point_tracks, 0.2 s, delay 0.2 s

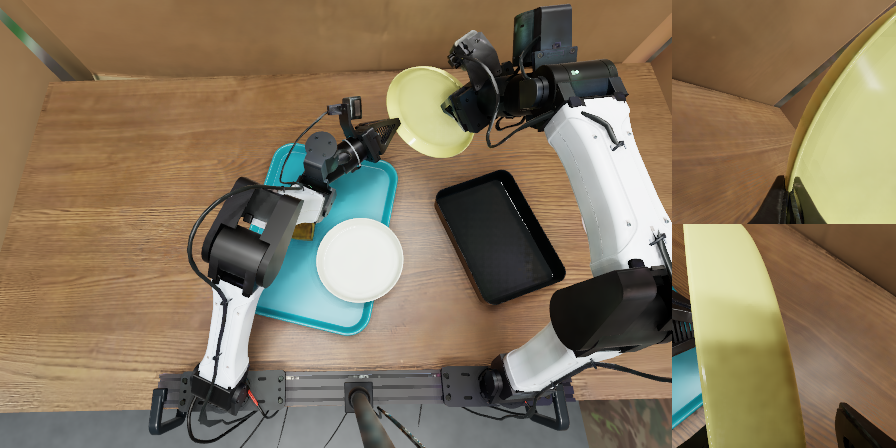R 213 -216 642, -30 -25 92, 80 -60 10, 46. L 118 -205 748, 81 -58 11, 33 29 -90, 3. Camera 788, -2 -33 -94
0: (506.5, 96.2, 0.532)
1: (442.4, 111.6, 0.639)
2: (471.0, 90.6, 0.645)
10: (346.2, 156.3, 0.734)
11: (396.1, 124.0, 0.737)
12: (390.8, 123.5, 0.758)

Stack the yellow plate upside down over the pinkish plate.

0: (506.1, 96.5, 0.532)
1: (451.6, 104.9, 0.641)
2: (460.7, 98.1, 0.643)
10: (346.2, 156.2, 0.734)
11: (395.7, 124.0, 0.739)
12: (391.1, 123.5, 0.757)
